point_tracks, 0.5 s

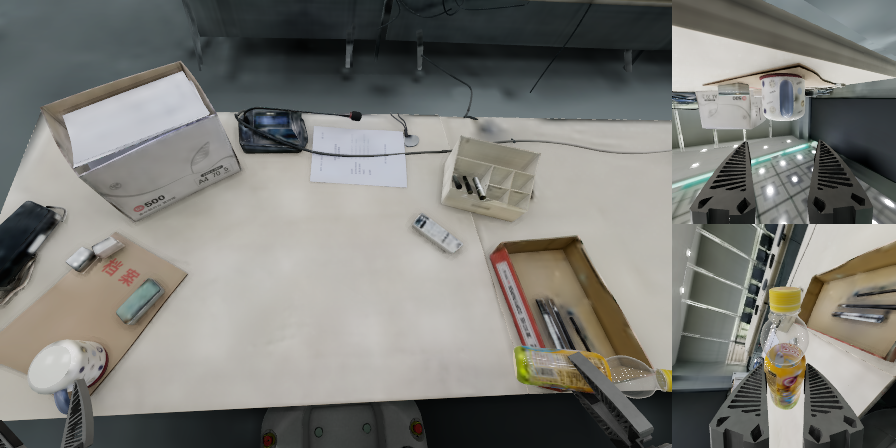R 406 249 497, -26 -61 75, 33 67 66, 69. L -521 319 517, -48 -83 28, -87 43 -24, 118. Camera 760, 5 -42 -91
0: (650.5, 456.5, 0.407)
1: (581.3, 361.6, 0.468)
2: (570.3, 379.7, 0.527)
10: (54.5, 478.6, 0.483)
11: (-5.7, 429.0, 0.500)
12: (82.3, 383.5, 0.533)

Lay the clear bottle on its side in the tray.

0: (683.5, 424.6, 0.418)
1: (609.7, 339.0, 0.496)
2: (593.3, 360.4, 0.533)
10: (54.6, 478.5, 0.483)
11: (-6.2, 429.3, 0.499)
12: (82.8, 383.2, 0.534)
